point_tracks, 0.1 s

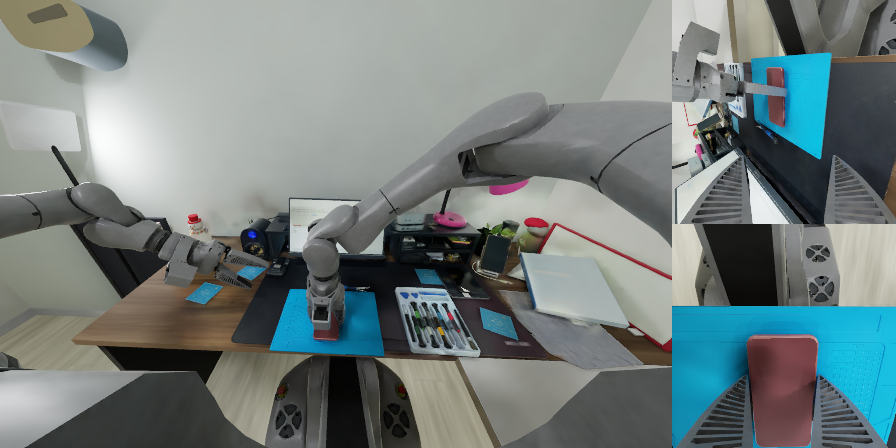R -27 300 606, 1 78 63, -100 -3 4, 74. L -246 158 598, 76 46 47, -63 69 36, 97. Base. Camera 573, 0 -89 -46
0: (325.7, 299.5, 0.531)
1: (342.3, 320.7, 0.604)
2: (312.3, 319.3, 0.608)
10: (215.4, 261.1, 0.542)
11: (247.2, 286.1, 0.619)
12: (265.7, 263.7, 0.577)
base: (0.000, 0.000, 0.000)

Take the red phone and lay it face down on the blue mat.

0: (325.8, 300.5, 0.533)
1: (335.8, 321.2, 0.607)
2: (318.9, 320.4, 0.609)
10: (214.3, 263.9, 0.540)
11: (246.0, 289.4, 0.616)
12: (264.9, 266.5, 0.575)
